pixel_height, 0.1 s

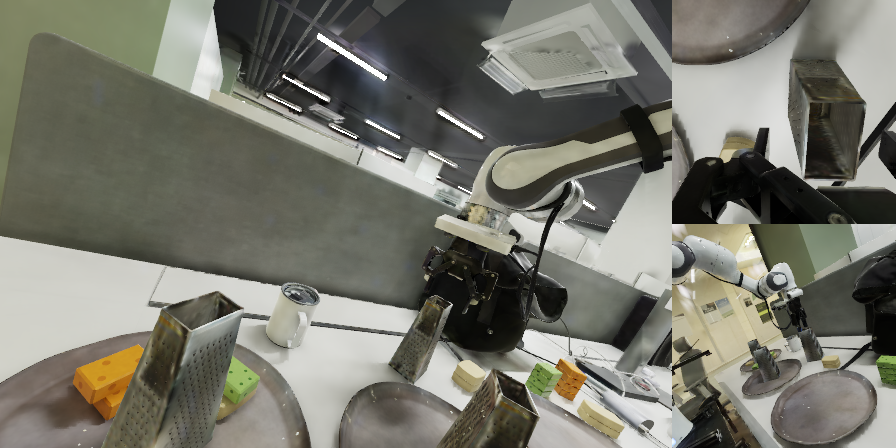R 320 162 553, 1 100 -3, -78 2 63, 83. Camera 346, 6 16 99, 93 -36 0

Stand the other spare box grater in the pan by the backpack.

R438306167502502501499
